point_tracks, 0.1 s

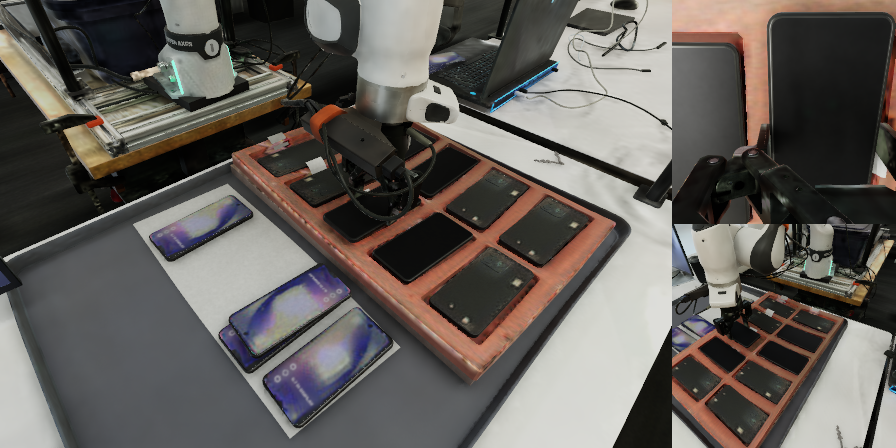R 61 -25 620, -4 75 66, -65 -53 55, 75. Camera 466, 2 -72 -69
0: (383.0, 142.5, 0.540)
1: (395.2, 223.7, 0.594)
2: (353.8, 194.1, 0.646)

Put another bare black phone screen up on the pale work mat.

0: (348.7, 133.5, 0.505)
1: (358.5, 214.6, 0.568)
2: (330.1, 193.6, 0.603)
